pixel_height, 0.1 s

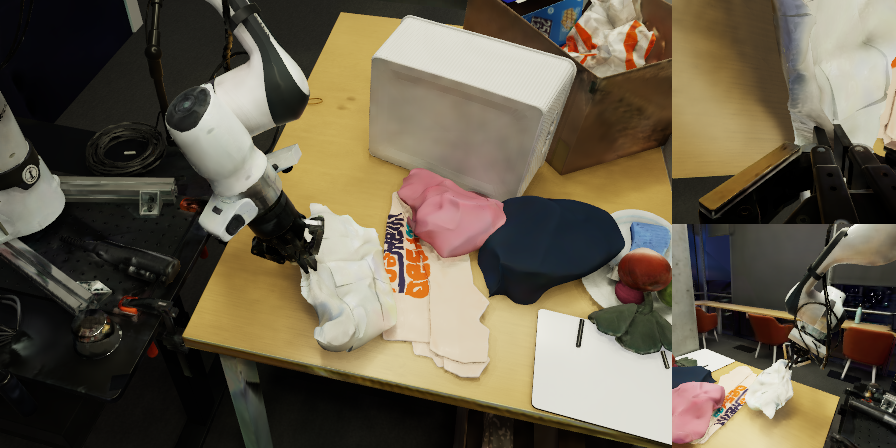R -44 731 595, 42 91 -1, 91 -42 0, 9. Camera 866, 0 73 68, 100 0 0

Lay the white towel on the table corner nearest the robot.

R295257134502518514491
